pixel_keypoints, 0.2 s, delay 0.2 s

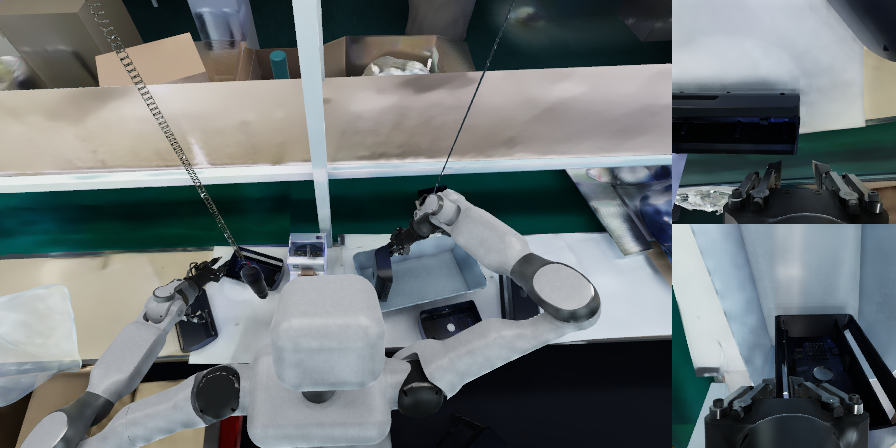R 158 100 1135, -48 48 73, 4 85 -53, 15. L -396 127 1220, 27 -37 89, -95 -25 18, 34. Camera 1183, -2 -52 -85

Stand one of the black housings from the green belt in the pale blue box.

R567526513545545508545553515 L369578500383550500396556500
